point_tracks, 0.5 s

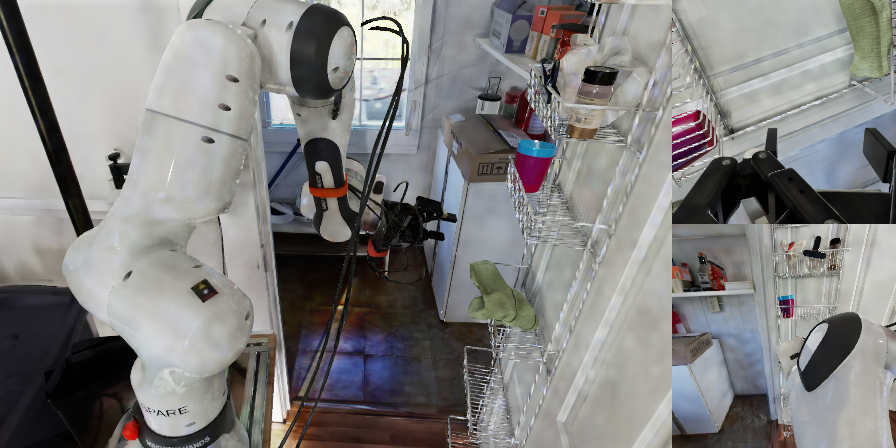R 260 9 975, 98 19 11, -20 62 76, 66. Camera 669, 1 -84 -54
0: (398.1, 218.0, 0.962)
1: (455.2, 216.1, 0.942)
2: (440.2, 238.6, 1.008)

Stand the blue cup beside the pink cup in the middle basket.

0: (401.3, 184.8, 0.925)
1: (462.5, 193.2, 0.888)
2: (440.7, 206.3, 0.992)
